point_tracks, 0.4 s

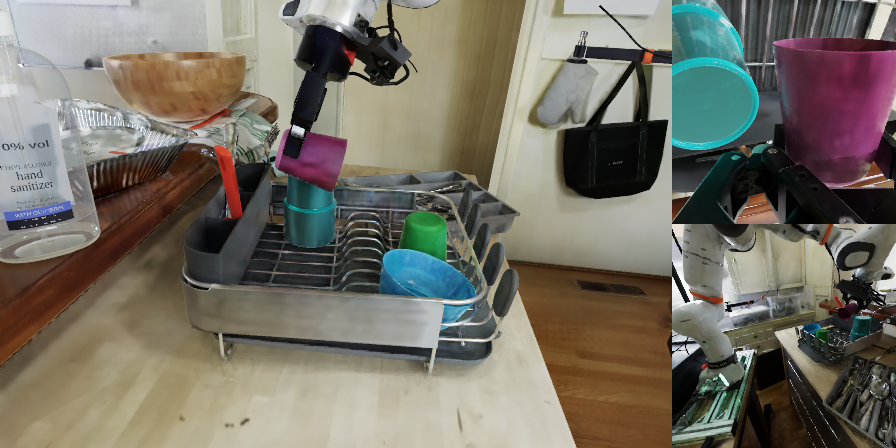R -59 -95 614, -32 94 6, 9 9 -99, 60. Camera 405, 4 -90 -44
0: (321.0, 68.0, 0.607)
1: (292.6, 155.2, 0.654)
2: (292.1, 151.5, 0.574)

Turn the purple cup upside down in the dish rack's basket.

0: (410.9, 83.7, 0.649)
1: (350.1, 144.4, 0.670)
2: (357.6, 146.2, 0.631)
